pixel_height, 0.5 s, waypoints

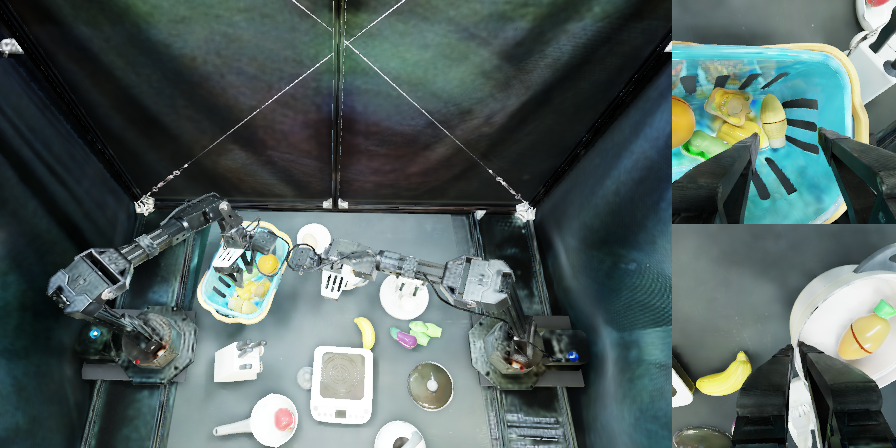R 25 1148 388, 1 100 0, 27 0 96, 3. L -218 1087 380, 22 84 -50, -30 -43 -85, 46. Camera 1240, 1 90 44, 100 -1 0

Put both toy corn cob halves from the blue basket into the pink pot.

R345332143504464502497 L242280139494500502499
